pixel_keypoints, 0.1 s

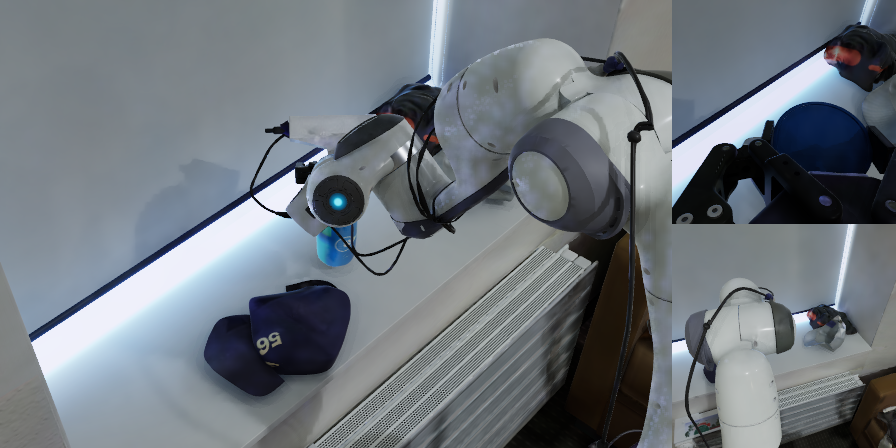R 5 -99 1398, 0 -21 98, 100 0 0, 78. Camera 1081, 0 -75 -66

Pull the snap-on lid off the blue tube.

R523413511505400510537401510
